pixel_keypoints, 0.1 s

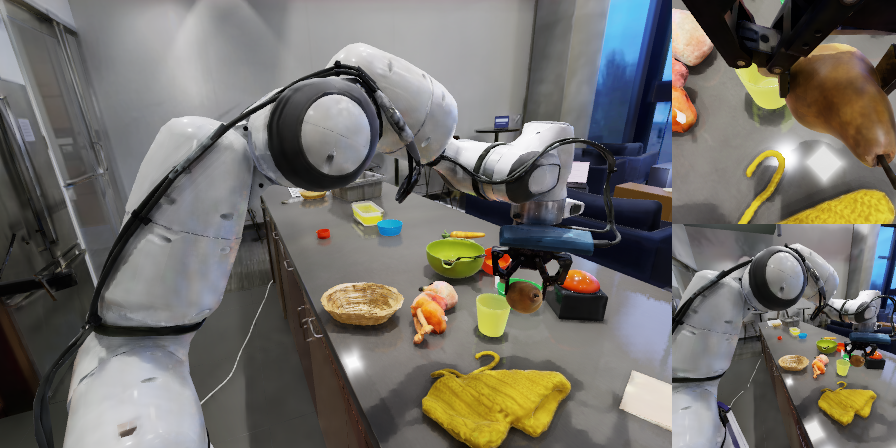R 397 146 693, 8 93 36, 89 9 -44, 63. Camera 552, -7 -94 -32

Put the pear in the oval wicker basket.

R654499547639574526661578552
